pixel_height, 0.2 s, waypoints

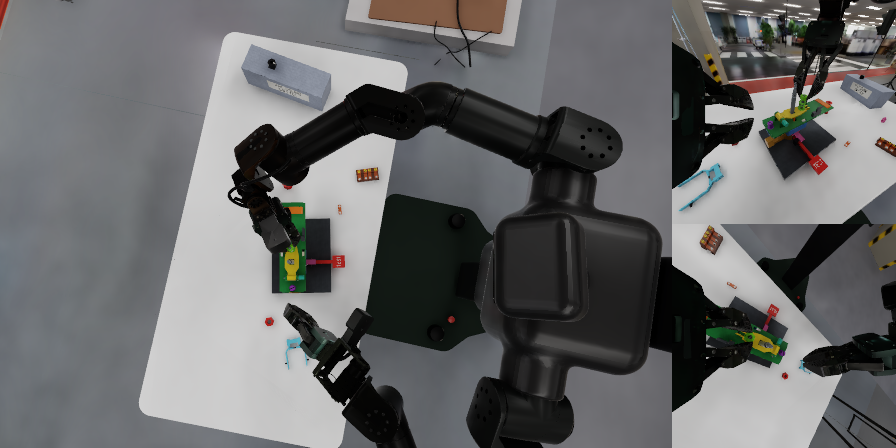R -115 1030 53, 23 87 -44, -89 0 -46, 18. L -106 1025 -106, -56 65 52, 58 75 -31, 18. Camera 1193, 1 99 11, 100 -1 0

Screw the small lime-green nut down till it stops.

R289246164500500500482 L291308168500500500499
